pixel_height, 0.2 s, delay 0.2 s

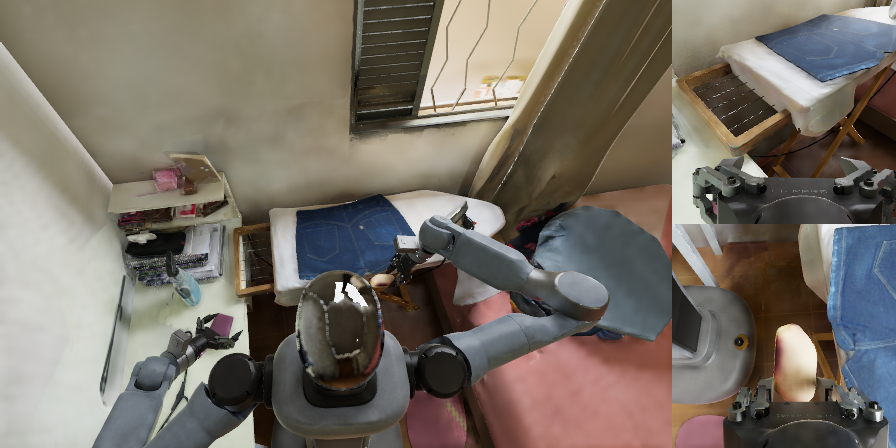R 180 1120 514, -33 94 -4, -11 1 99, 46. L -339 1156 384, 41 62 67, 85 0 -52, 103. Camera 1485, 0 83 55, 100 0 0

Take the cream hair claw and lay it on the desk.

R387280370501496499454 L231322330500500500501
